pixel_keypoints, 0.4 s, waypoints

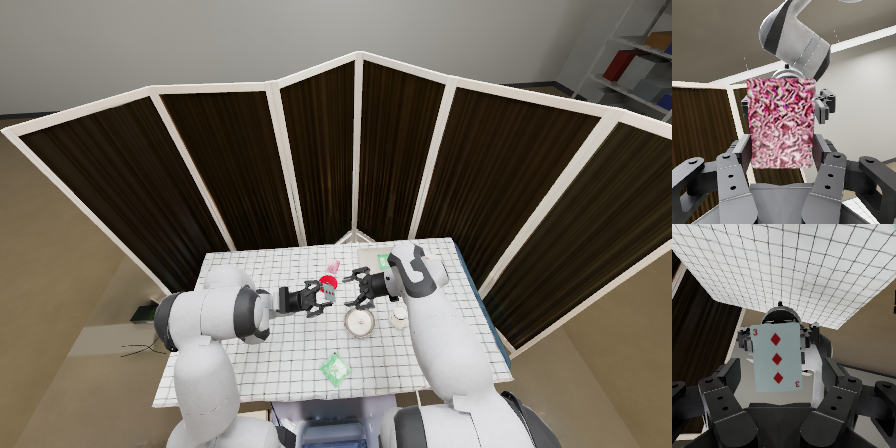R 36 234 915, -86 29 41, 7 87 -49, 70. L -29 253 952, 89 -29 -34, 12 89 -45, 51. Camera 1158, -3 -68 -73

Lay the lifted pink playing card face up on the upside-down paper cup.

R539586488504575481508620480 L464615500493618503491592498
